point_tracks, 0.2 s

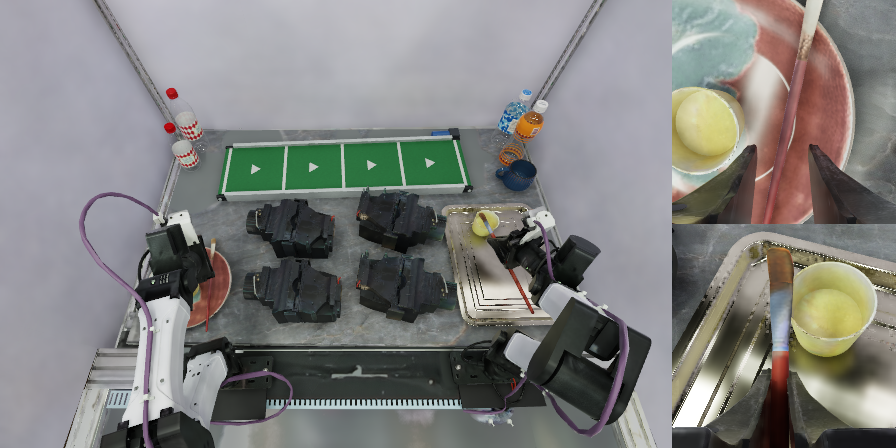R 400 39 861, -37 -59 72, 93 -31 22, 8. L -325 105 815, -23 -14 96, 94 -28 18, 27. Camera 853, -3 -50 -87
0: (532.1, 272.9, 0.775)
1: (490.4, 241.5, 0.858)
2: (499.7, 237.9, 0.864)
10: (190.4, 283.7, 0.700)
11: (209.3, 265.1, 0.820)
12: (189.3, 271.0, 0.811)

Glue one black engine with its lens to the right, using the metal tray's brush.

0: (536.4, 270.3, 0.773)
1: (499.1, 237.6, 0.861)
2: (506.2, 235.5, 0.864)
10: (185.9, 279.3, 0.694)
11: (206.5, 252.7, 0.808)
12: (186.0, 258.1, 0.803)
